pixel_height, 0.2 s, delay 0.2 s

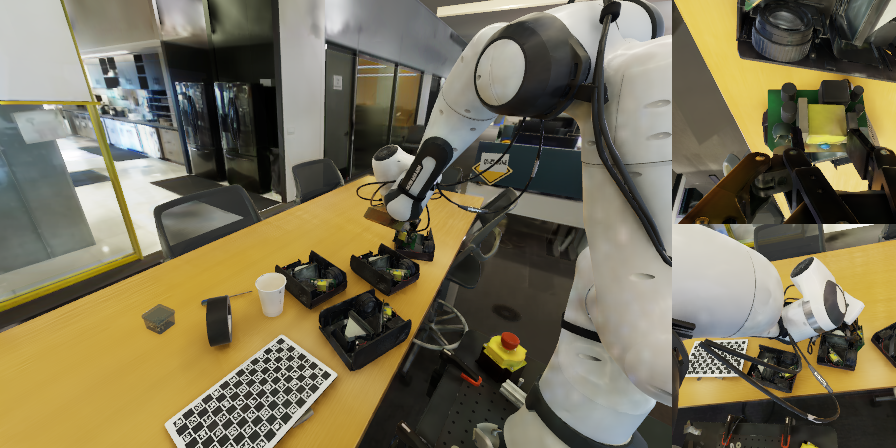R 257 421 859, 35 86 38, -73 0 68, 35. Camera 603, 2 42 91, 100 -4 0

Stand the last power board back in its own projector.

R411227174510513489466
